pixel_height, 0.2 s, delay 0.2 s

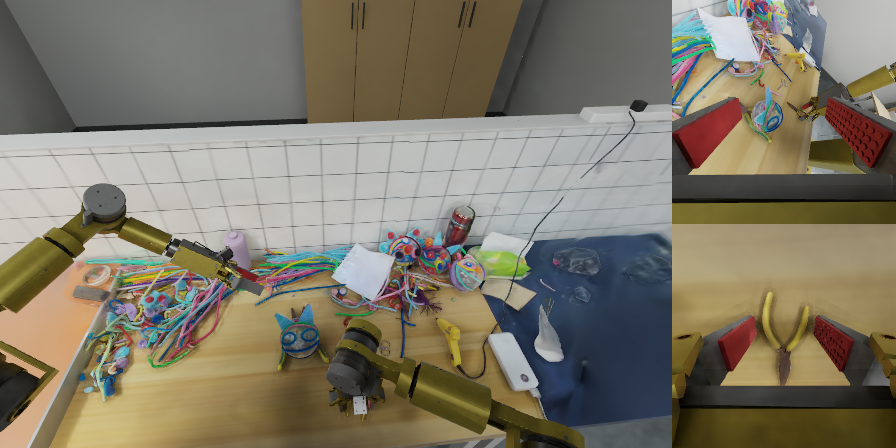R 55 869 285, 1 100 0, -100 1 -6, 63. L -181 628 469, 81 59 -3, 36 -54 -76, 83. Base. Camera 883, 0 67 74, 100 -1 0

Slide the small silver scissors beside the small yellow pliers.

R359394041500500500501 L259285255500500500500 B500500500
